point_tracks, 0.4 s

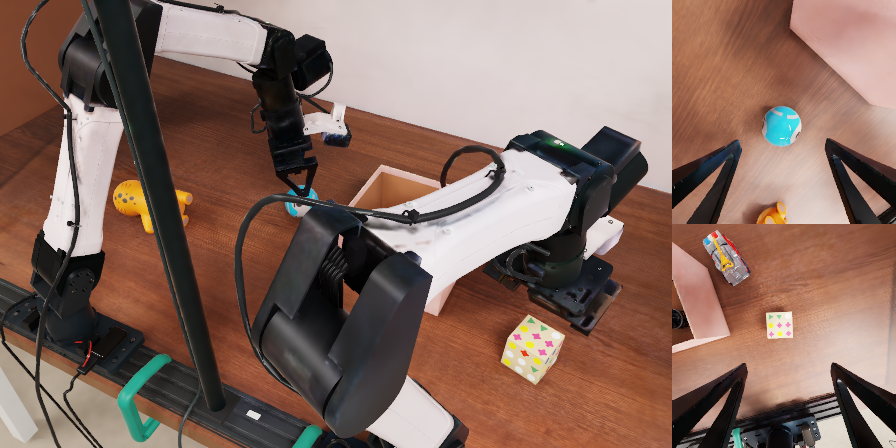R 246 91 711, 25 53 81, 72 46 -52, 84. L -62 -83 1043, 18 74 65, 18 63 -76, 87. Camera 717, 0 -75 -66
0: (552.6, 251.4, 0.613)
1: (509.9, 279.7, 0.738)
2: (591.2, 327.7, 0.683)
10: (282.6, 114.8, 0.965)
11: (303.8, 193.9, 1.003)
12: (295.5, 158.0, 1.084)

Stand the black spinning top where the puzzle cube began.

0: (552.5, 251.4, 0.613)
1: (509.9, 279.6, 0.738)
2: (591.3, 327.6, 0.683)
10: (318.0, 94.4, 0.901)
11: (329.8, 182.0, 0.936)
12: (337.8, 142.6, 1.017)
